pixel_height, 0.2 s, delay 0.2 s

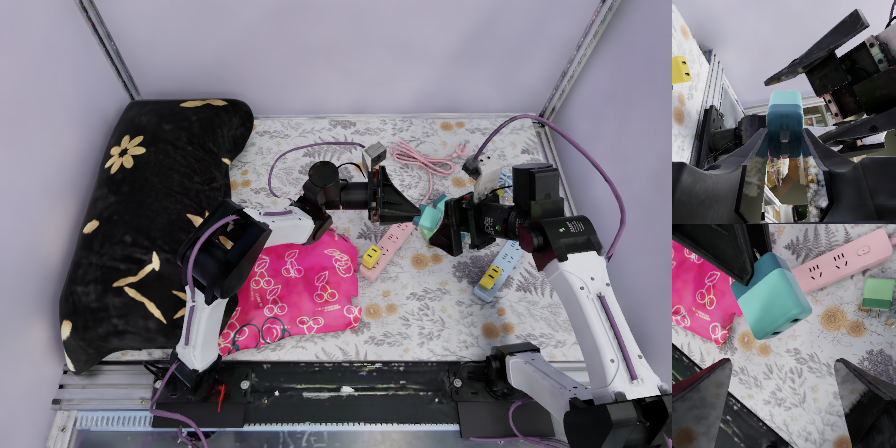R 206 726 414, -58 62 52, 79 29 54, 77. L 144 736 465, 100 -6 -5, -7 -99 -14, 26. Camera 964, -1 86 51, 100 1 0

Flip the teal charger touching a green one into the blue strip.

R468215281472526583501 L408202257496494486486
